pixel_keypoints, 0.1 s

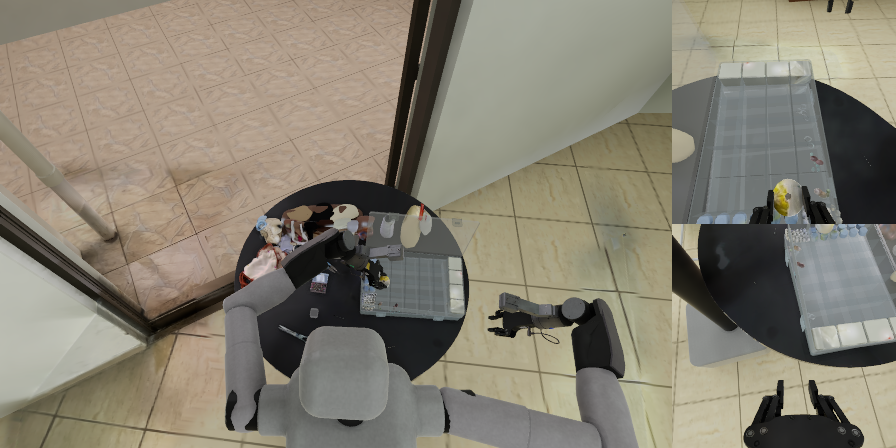R 479 304 1176, -54 31 78, 27 -82 51, 30. L 158 189 1301, 57 50 66, -13 84 -53, 35. Camera 1327, -1 -53 -85

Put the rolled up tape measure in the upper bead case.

R692641500656658502657639498 L529563506547594508548575504
